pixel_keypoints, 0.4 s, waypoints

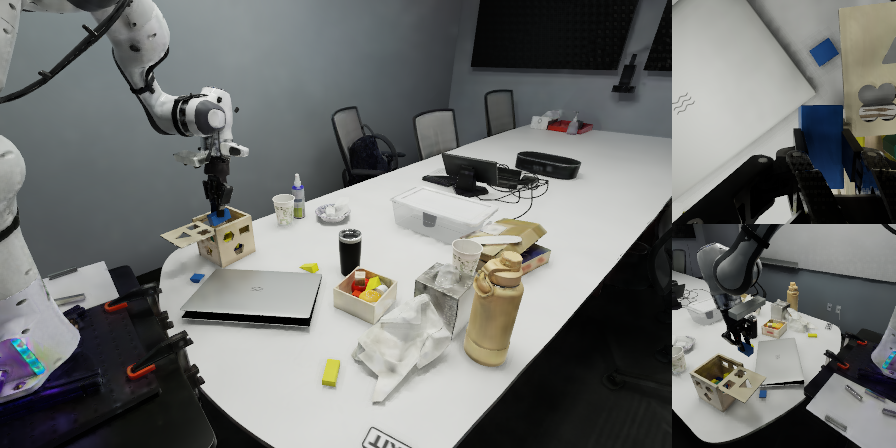R -356 -36 1048, -8 96 25, -72 -23 66, 30. Camera 639, -1 -90 -44

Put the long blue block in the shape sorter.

R384413583388469587383468566
